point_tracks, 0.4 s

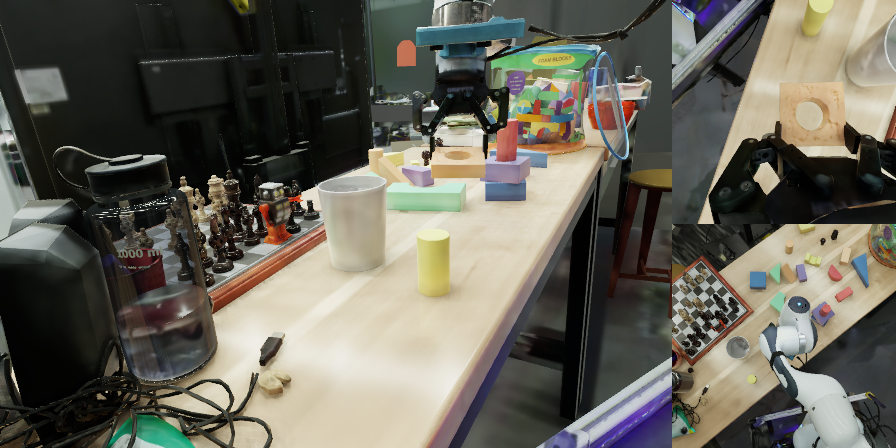R 188 -103 661, 0 100 7, -96 -2 28, 73. Camera 263, -11 -94 -32
0: (460.0, 77.7, 0.653)
1: (490.2, 156.6, 0.648)
2: (427.2, 157.8, 0.674)

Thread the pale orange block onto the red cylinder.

0: (474.0, 54.8, 0.684)
1: (491.8, 130.2, 0.690)
2: (457.4, 132.5, 0.705)
